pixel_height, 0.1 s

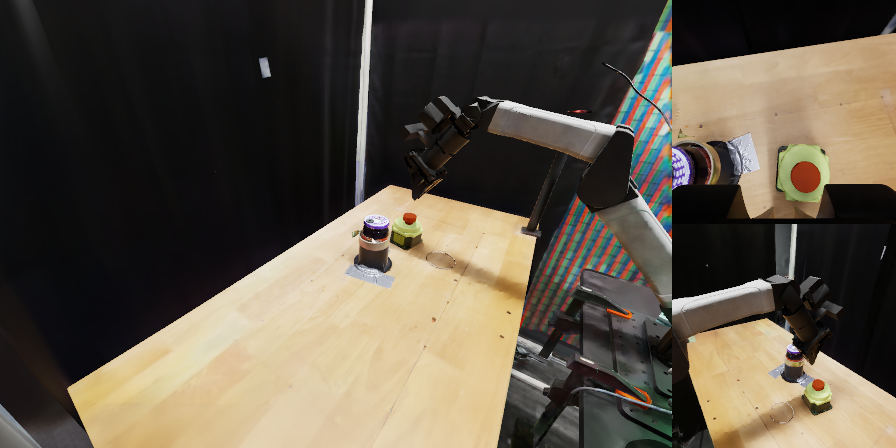R 226 293 690, -42 81 41, 71 2 71, 16. Camera 467, 0 49 87, 100 -1 0

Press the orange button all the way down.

R415196160505501501501
